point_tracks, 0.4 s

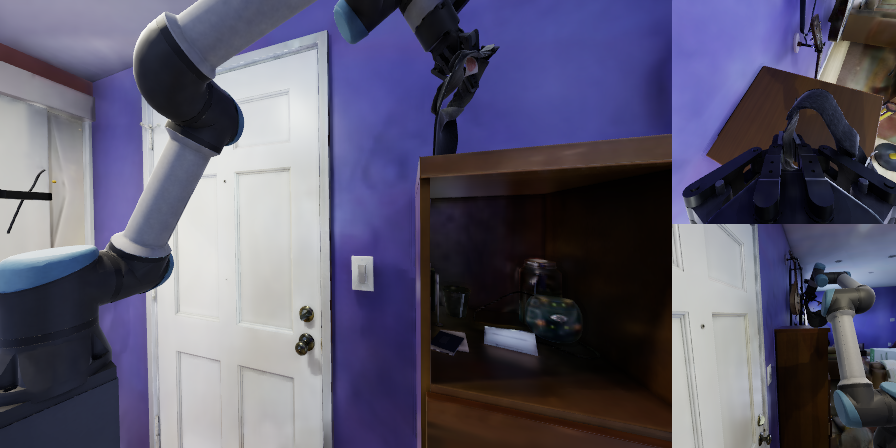R 288 -305 496, 61 77 19, 13 14 -98, 9. Camera 293, -1 -100 -1
0: (439.5, 32.7, 0.473)
1: (463.9, 86.9, 0.510)
2: (473.3, 80.7, 0.481)

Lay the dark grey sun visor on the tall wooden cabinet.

0: (451.7, 46.5, 0.482)
1: (477.2, 97.0, 0.515)
2: (484.1, 93.3, 0.495)
